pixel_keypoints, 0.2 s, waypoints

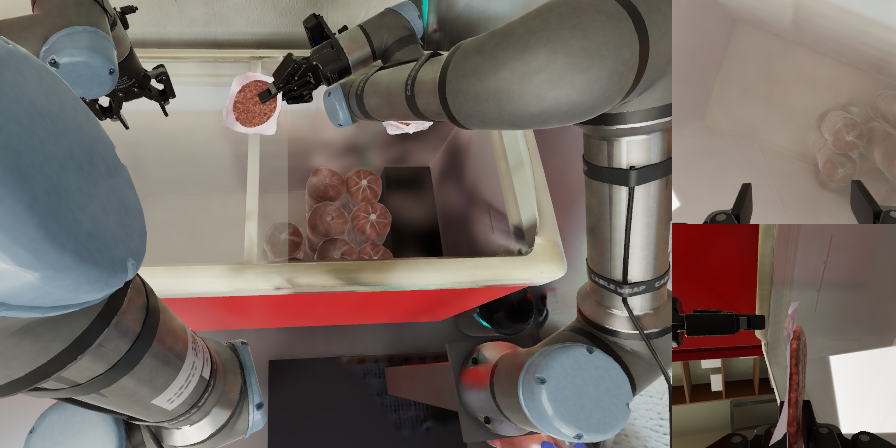R -136 -246 762, -88 46 4, 17 24 95, 12. L -360 -201 739, -8 37 93, 90 -38 23, 70. Camera 722, 7 -35 -93

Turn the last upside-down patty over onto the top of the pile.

R486267499428305498433318499 L280269494330329494285350496
